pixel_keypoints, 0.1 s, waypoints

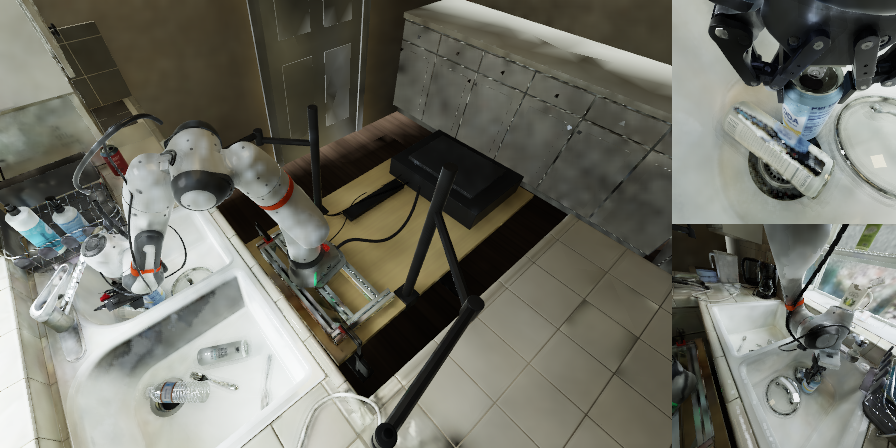R -669 225 1153, -10 50 86, 85 -40 34, 66. Camera 918, 0 -64 -77

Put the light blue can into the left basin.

R299574493303600495325586492
